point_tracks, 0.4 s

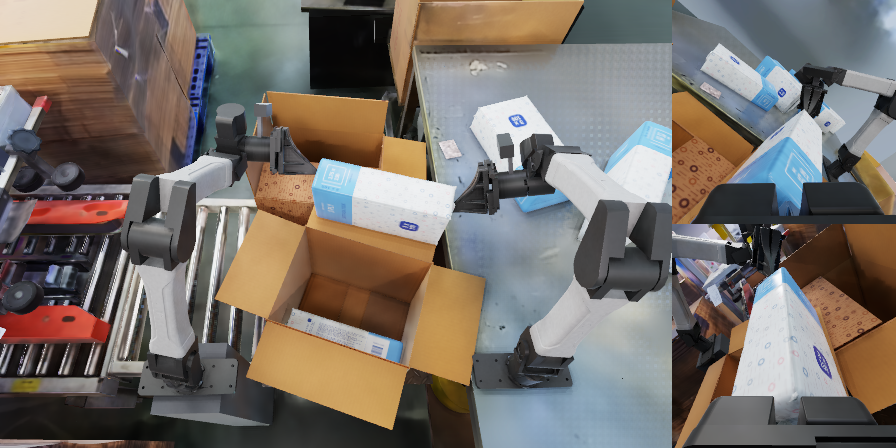R 265 -33 879, -93 9 35, 27 -45 85, 0. L -55 -119 899, 100 5 4, 2 31 -95, 0. Camera 1212, 0 -48 -88
0: (514.4, 203.6, 0.837)
1: (455.4, 211.1, 0.870)
2: (455.5, 207.3, 0.887)
10: (258.5, 168.8, 0.894)
11: (311.5, 172.3, 0.889)
12: (311.8, 170.7, 0.908)

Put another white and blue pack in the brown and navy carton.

0: (509.9, 204.2, 0.841)
1: (451.4, 212.5, 0.871)
2: (451.3, 208.5, 0.888)
10: (259.5, 176.7, 0.914)
11: (311.5, 179.7, 0.914)
12: (311.5, 178.5, 0.933)
